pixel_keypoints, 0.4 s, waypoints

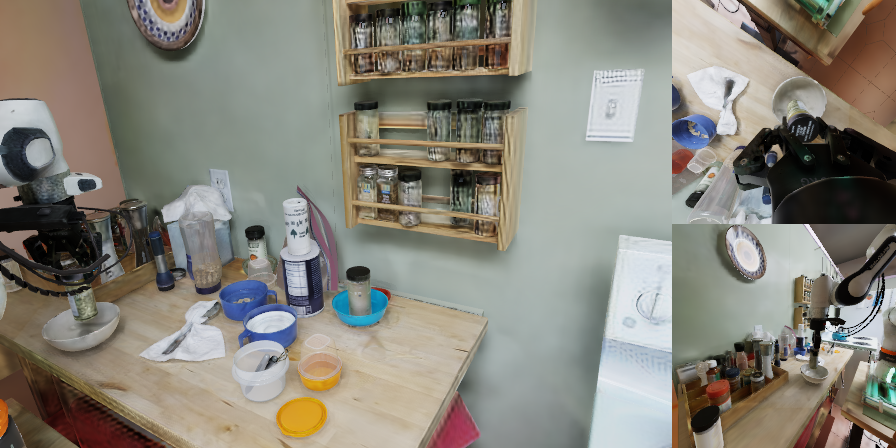R -517 109 900, 5 92 39, -100 4 4, 50. Camera 528, -7 -93 -35

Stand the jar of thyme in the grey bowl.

R219500500245582501231582500
